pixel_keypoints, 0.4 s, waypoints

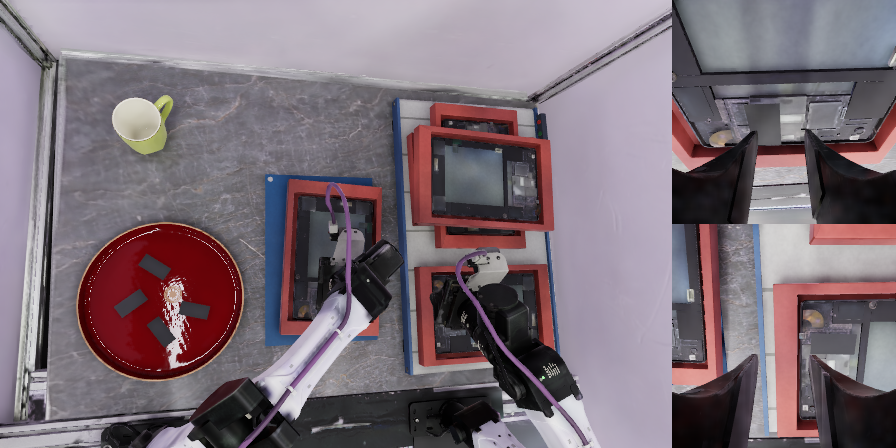R 212 139 810, -20 -45 87, 97 1 23, 39. L -7 156 861, -20 8 98, 98 7 19, 36. Camera 900, 23 -13 -96

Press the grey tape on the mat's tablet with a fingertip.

R638669500593607499623606501 L507623511507613509484613511
